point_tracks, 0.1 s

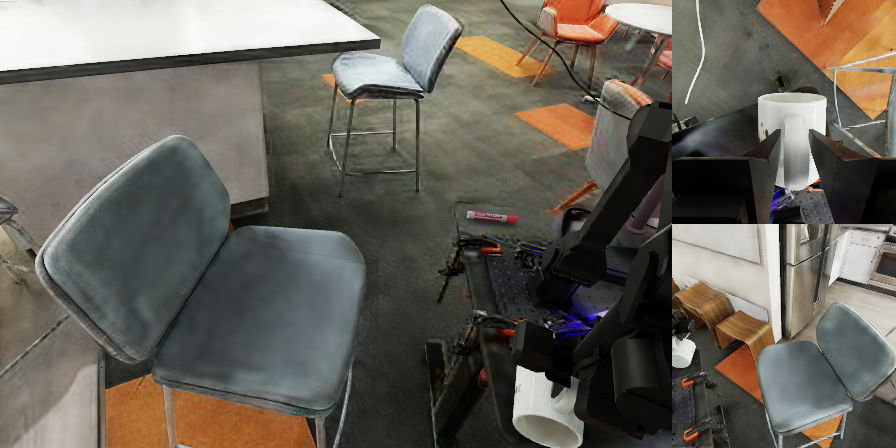R 315 233 521, -6 75 66, -90 -32 29, 26. Camera 762, 5 -74 -67
0: (614.7, 348.1, 0.442)
1: (585.9, 403.2, 0.514)
2: (549.7, 387.8, 0.528)

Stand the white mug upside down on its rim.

0: (612.2, 330.2, 0.462)
1: (586.0, 399.2, 0.517)
2: (549.7, 383.9, 0.531)
